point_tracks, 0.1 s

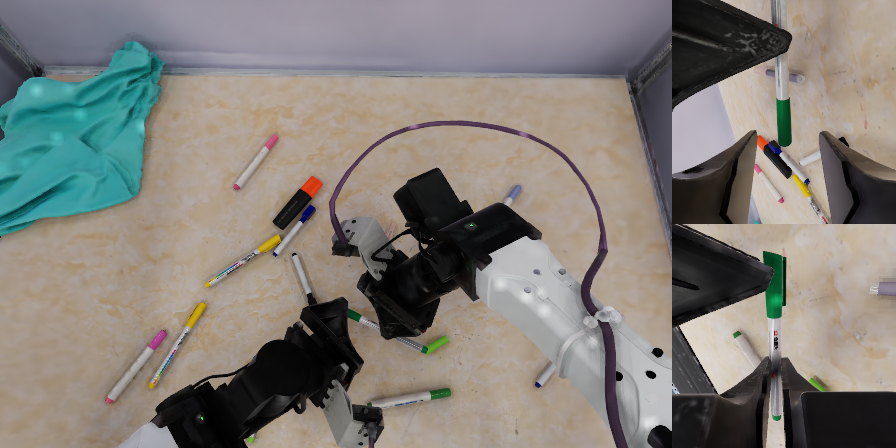R 69 140 652, -54 46 71, 40 -60 69, 9. L 2 134 654, 69 -25 68, -27 78 56, 48. Camera 747, -1 -36 -93
0: (448.1, 295.3, 0.567)
1: (382.9, 334.1, 0.642)
2: (389.8, 318.1, 0.662)
10: (268.3, 360.3, 0.573)
11: (330.8, 337.8, 0.673)
12: (344.1, 304.7, 0.635)

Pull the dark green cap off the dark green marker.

0: (448.3, 296.4, 0.568)
1: (384.6, 332.4, 0.647)
2: (389.4, 321.4, 0.661)
10: (277.0, 356.3, 0.580)
11: (338.3, 334.0, 0.679)
12: (351.2, 300.8, 0.640)
